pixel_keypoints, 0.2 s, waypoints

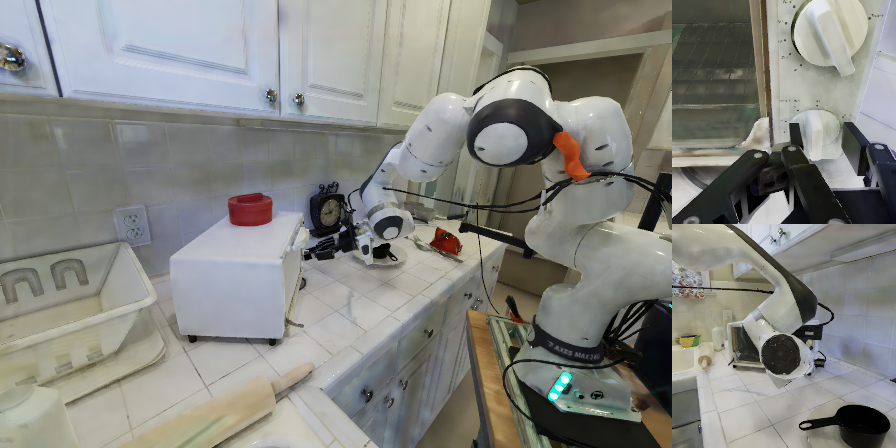R -91 98 888, -94 31 12, 2 -31 95, 35. Camera 447, 5 -95 -32

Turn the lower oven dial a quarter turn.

R508529499473551499474540499
